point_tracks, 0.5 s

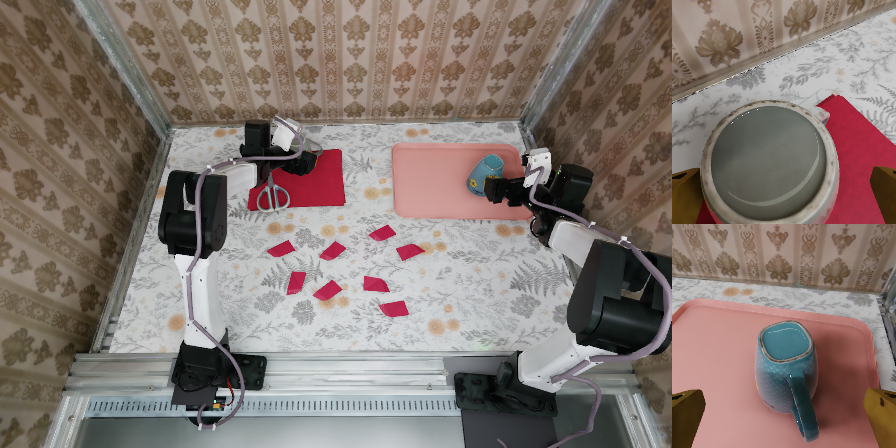R 422 -115 875, -15 -56 82, 98 -17 7, 92. L -109 -207 1015, 47 -35 81, 84 44 -30, 93. Camera 851, -2 -50 -87
0: (540.4, 201.6, 0.777)
1: (488.0, 180.1, 0.871)
2: (531.8, 172.9, 0.879)
10: (271.0, 158.8, 0.918)
11: (314.0, 158.1, 0.998)
12: (281.4, 142.7, 1.033)

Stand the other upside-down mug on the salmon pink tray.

0: (540.4, 201.6, 0.777)
1: (487.7, 180.2, 0.871)
2: (531.9, 172.9, 0.879)
10: (270.9, 157.6, 0.918)
11: (313.2, 154.9, 0.999)
12: (279.7, 140.1, 1.030)
